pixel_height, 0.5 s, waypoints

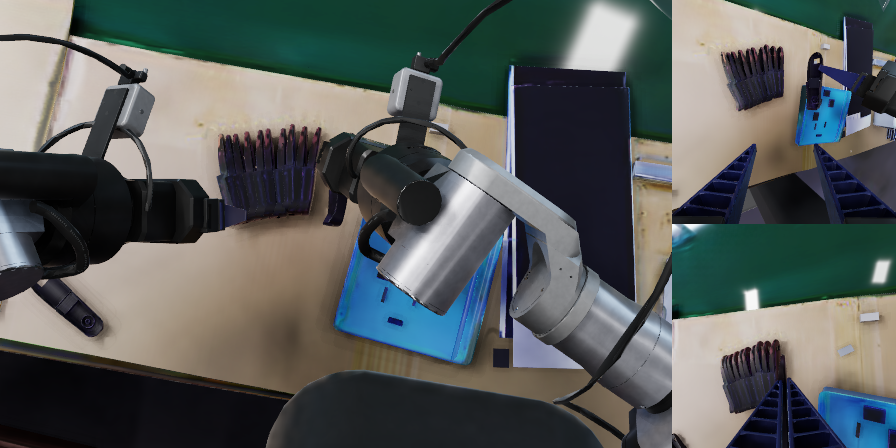R 20 1022 279, -25 83 50, 91 37 -16, 7. L -116 949 203, 52 82 22, 85 -51 -12, 60. Camera 1117, 0 98 20, 100 0 0

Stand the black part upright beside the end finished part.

R338143066496499477493 L173209178502501511500
